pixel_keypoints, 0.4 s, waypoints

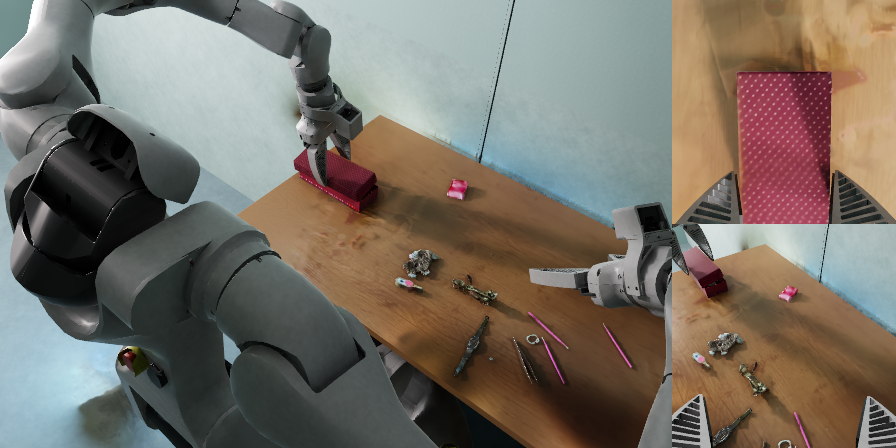R 361 67 984, -17 -1 99, 97 -16 16, 119. L -5 -121 1404, 15 60 78, -62 68 -40, 73. Camera 983, 0 -70 -72

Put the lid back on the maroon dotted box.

R783576500693578500778555500 L497356503492436501516400501
